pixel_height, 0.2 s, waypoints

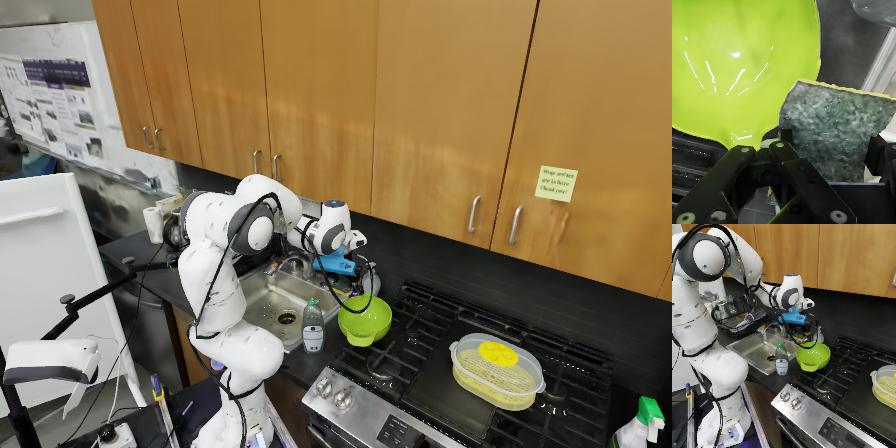R 31 763 1121, 10 98 16, -92 4 38, 52. Camera 1145, 0 42 91, 100 0 0

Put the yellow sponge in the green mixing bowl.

R351293382492512499459
